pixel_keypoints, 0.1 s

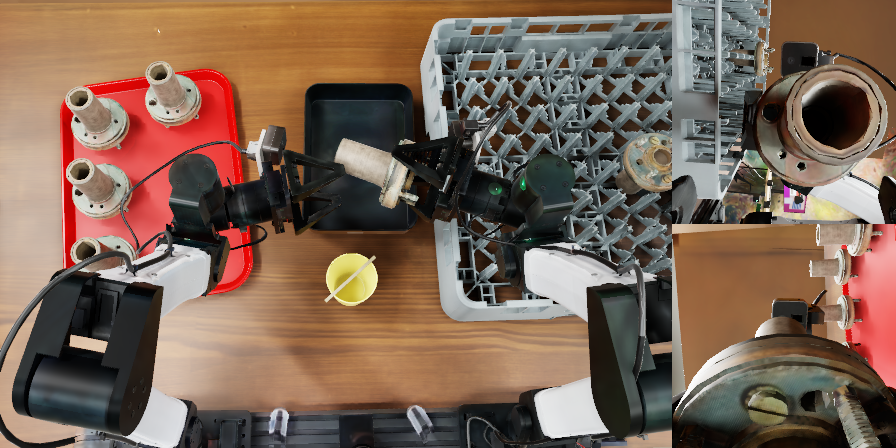R 83 -73 755, -95 -30 11, 0 34 94, 92. L -3 -50 764, 97 -20 11, 3 -37 -93, 91. Camera 909, 0 -30 -95

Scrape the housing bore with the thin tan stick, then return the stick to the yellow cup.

R649459499565401526559435475 L396497467492451476481485489
